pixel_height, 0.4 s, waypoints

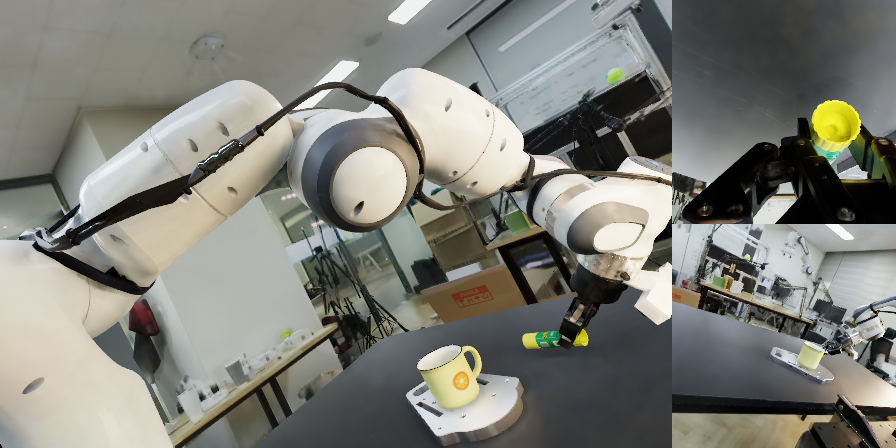R 318 336 748, -39 71 58, -82 1 -57, 29. Camera 378, 3 -6 100, 90 44 0

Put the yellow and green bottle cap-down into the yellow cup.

R563336050500499502471
